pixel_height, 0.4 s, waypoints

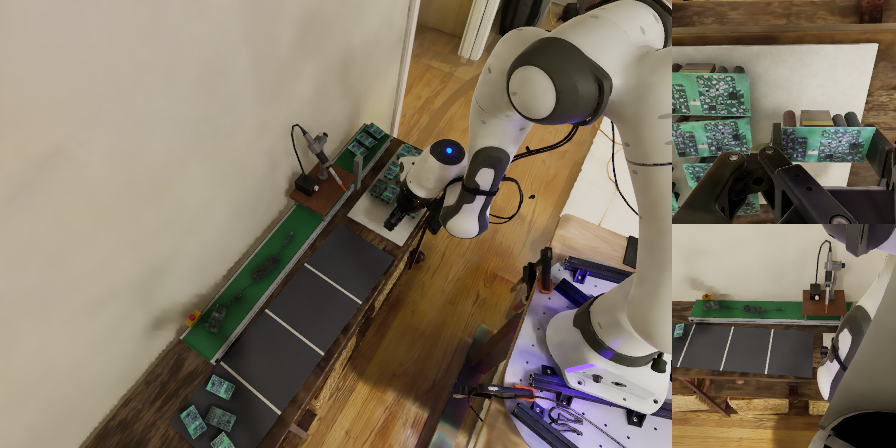R 165 950 581, -19 97 12, -58 -2 -81, 62. Camera 993, 0 86 51, 100 0 0

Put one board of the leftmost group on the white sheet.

R390220027503497502460
